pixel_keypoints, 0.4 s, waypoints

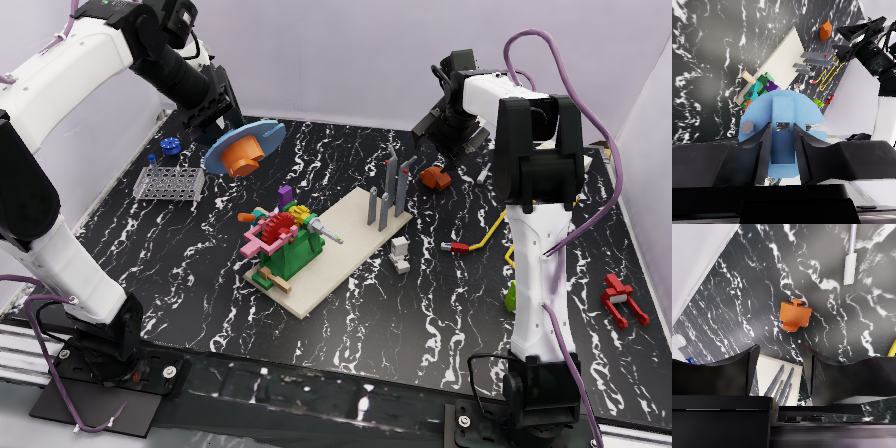R 206 -144 1054, 2 21 98, 73 66 -16, 67. L -155 -138 801, 49 33 81, 81 -51 -28, 32. Camera 716, 0 -72 -69

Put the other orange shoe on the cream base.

R606378516578392514613433512 L349311499409365505399375494
